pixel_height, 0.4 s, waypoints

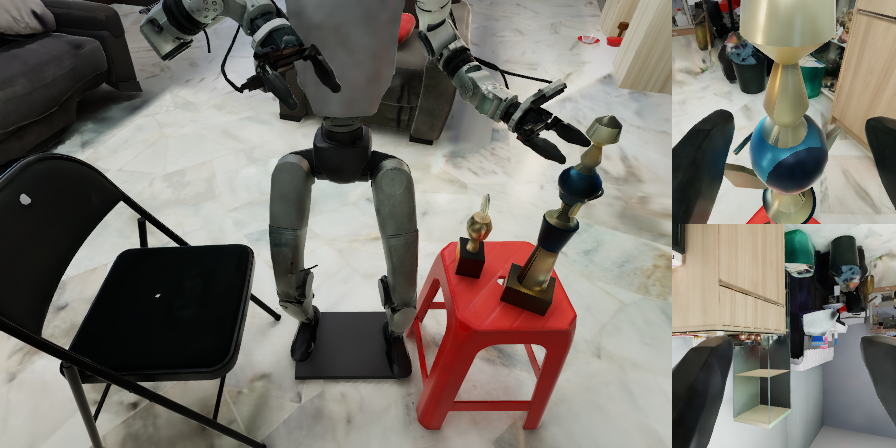R -35 268 568, 56 51 -65, 76 -1 65, 68. L 412 410 632, 63 17 -76, -77 -1 -64, 72. Camera 798, -1 68 73, 100 1 0

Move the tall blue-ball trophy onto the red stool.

R314092530500500500501 L561136404499499501501
